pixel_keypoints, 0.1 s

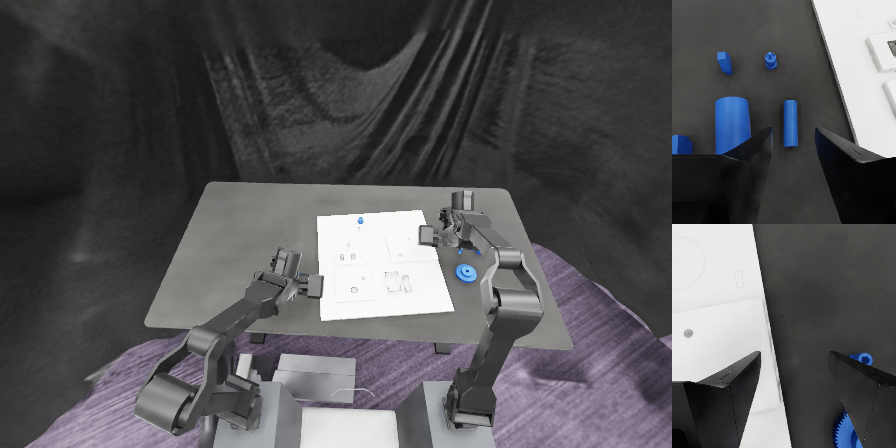R 341 56 948, 7 21 97, 99 8 -9, 50. L -121 163 872, 8 2 100, 99 7 -8, 32. Camera 844, -2 -62 -78

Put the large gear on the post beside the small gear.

R635541471613547475633552471 L449595500469584500449582500
